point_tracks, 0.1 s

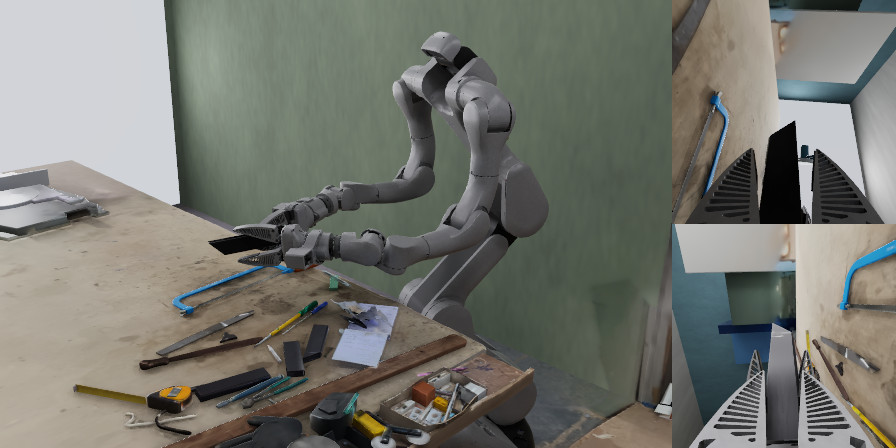R -194 37 1799, -59 34 -73, 8 93 37, 44. L -241 53 1760, -97 -2 25, -8 -92 -38, 75. Camera 835, 0 -94 -34
0: (290.7, 222.6, 1.887)
1: (260.1, 227.1, 1.787)
2: (263.0, 249.4, 1.810)
10: (286.2, 245.9, 1.730)
11: (239.0, 227.6, 1.742)
12: (244.0, 261.6, 1.778)

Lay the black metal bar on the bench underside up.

0: (290.8, 222.6, 1.887)
1: (261.2, 234.8, 1.795)
2: (262.1, 241.8, 1.802)
10: (286.0, 246.0, 1.730)
11: (238.8, 227.7, 1.742)
12: (243.8, 261.7, 1.778)
